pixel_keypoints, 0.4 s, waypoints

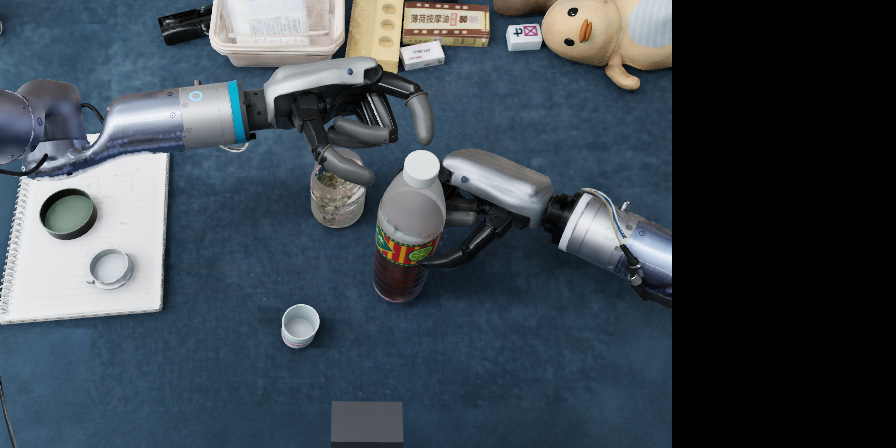R 81 9 673, -84 52 14, -41 -79 45, 59, tips 15 78 128, 16 126 150, -9 77 98, -18 85 79, -40 99 86. L 49 -63 586, 63 68 -38, 78 -55 30, 57, tips -18 83 119, -5 132 142, 9 86 83, 29 82 79, 45 94 67. Camera 716, -1 -49 -87

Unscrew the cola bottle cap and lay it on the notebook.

R680426511587540529571499499t500500500 L471275500584362498524425501i500500500
